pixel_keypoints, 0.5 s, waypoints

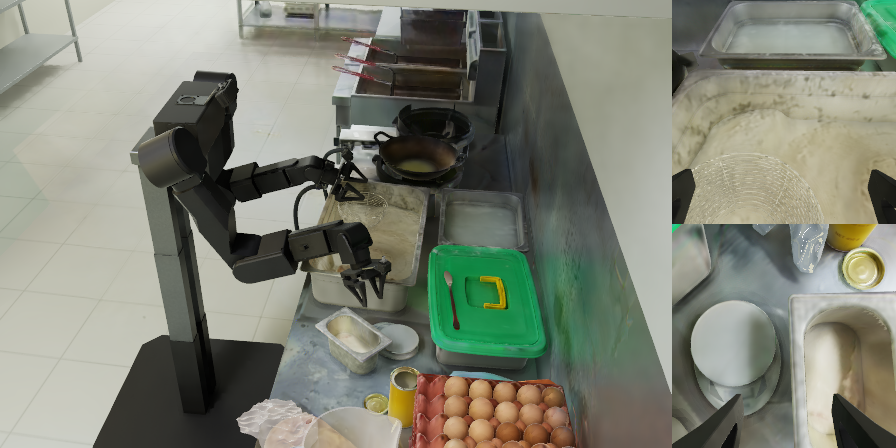R 91 191 1689, 29 94 16, -76 33 -56, 50. L 84 -112 2078, 92 37 11, -13 58 -81, 99. Camera 1284, 0 -83 -56

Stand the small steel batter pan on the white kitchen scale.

R518549497542607497519624495
